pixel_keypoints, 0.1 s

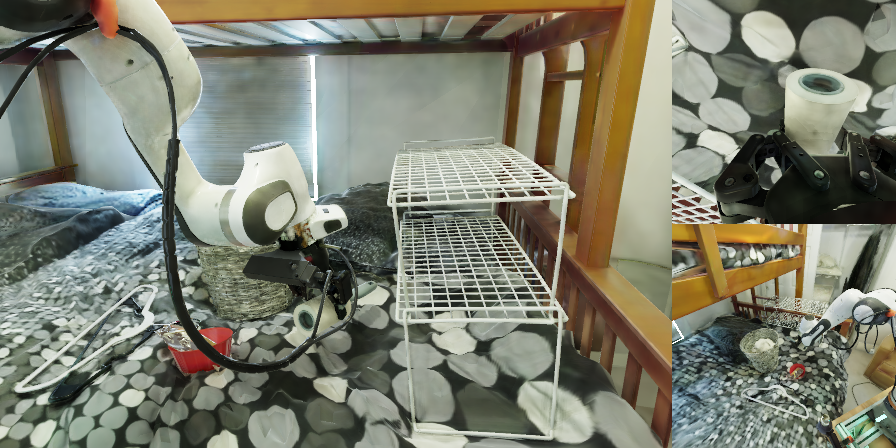R -15 169 874, 28 85 44, -81 -3 59, 60. Camera 507, -1 -96 -30

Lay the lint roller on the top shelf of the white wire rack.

R449502459480586472464582448
